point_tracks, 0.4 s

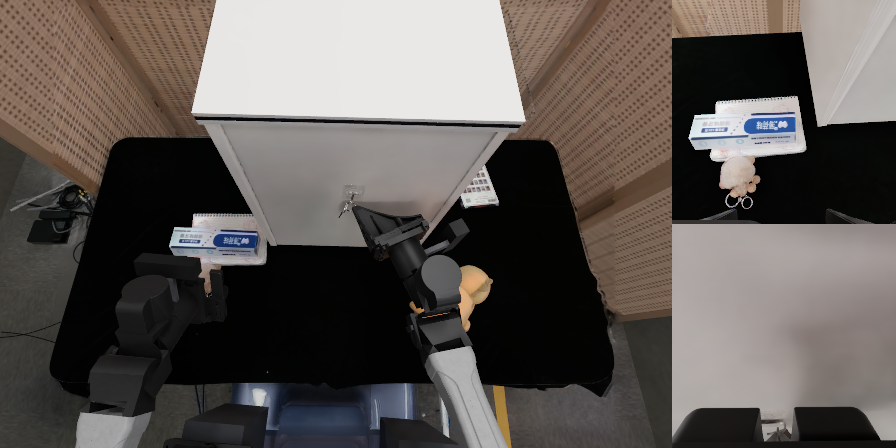R 39 -21 620, -40 -84 35, 0 39 92, 0. L -256 132 680, 6 -44 90, 100 8 -3, 73. Camera 920, 1 -36 -93
0: (387.9, 271.9, 0.578)
1: (357.9, 210.0, 0.611)
2: (357.3, 214.7, 0.630)
10: (177.3, 335.4, 0.572)
11: (229.6, 293.1, 0.678)
12: (183.0, 289.0, 0.681)

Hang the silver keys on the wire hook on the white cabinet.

0: (389.6, 274.9, 0.576)
1: (359.7, 210.1, 0.599)
2: (358.3, 219.6, 0.637)
10: (177.3, 335.4, 0.572)
11: (229.6, 293.1, 0.679)
12: (183.0, 289.0, 0.681)
